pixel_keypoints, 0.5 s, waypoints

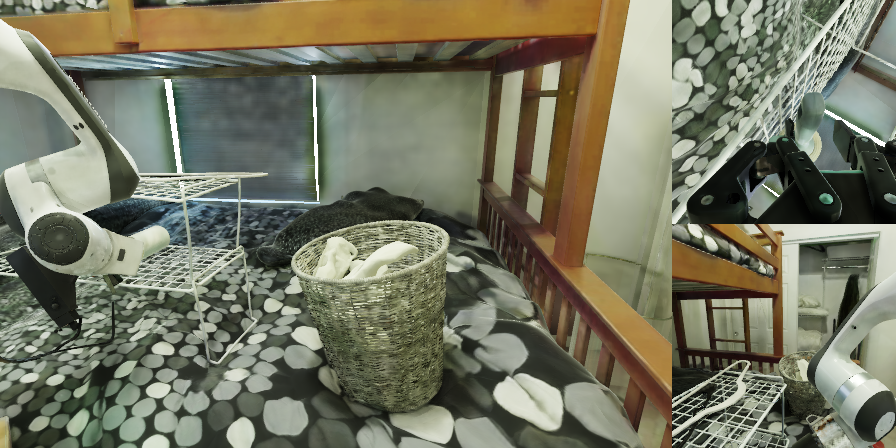R -492 75 849, -37 17 92, -56 -83 -7, 42. Camera 524, -1 -95 -30

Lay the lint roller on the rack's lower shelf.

R245504384275555401241485397
